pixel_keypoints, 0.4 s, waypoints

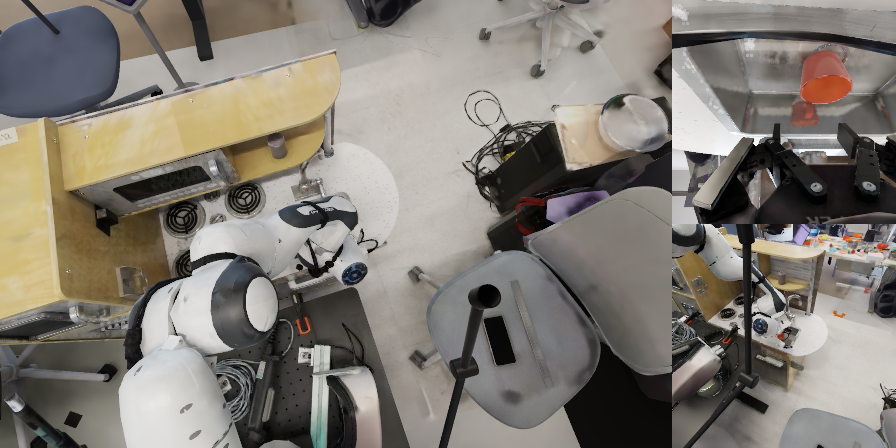R -40 -25 1111, -25 -40 88, -93 34 -11, 67. Camera 1070, 0 -29 -96

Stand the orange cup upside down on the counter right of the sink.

R494523482500495488472510487
